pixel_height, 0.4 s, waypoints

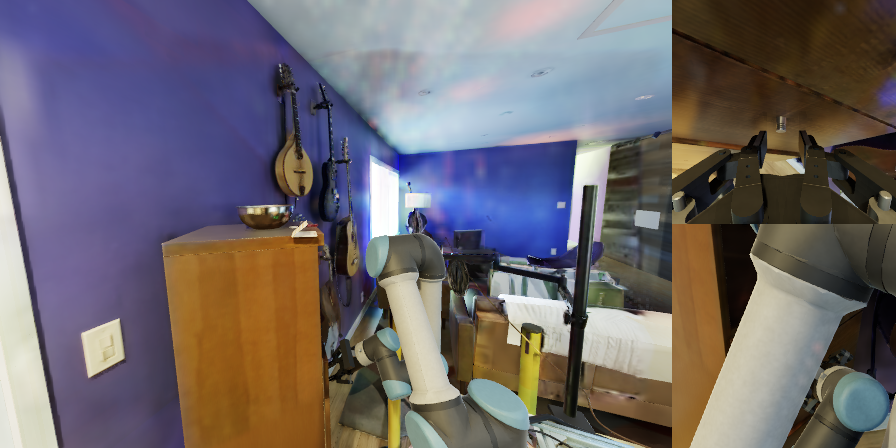R -39 666 845, -72 63 30, -17 -57 80, 34. Camera 707, 0 12 99, 100 3 0

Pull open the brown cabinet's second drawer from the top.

R330373036500500500491
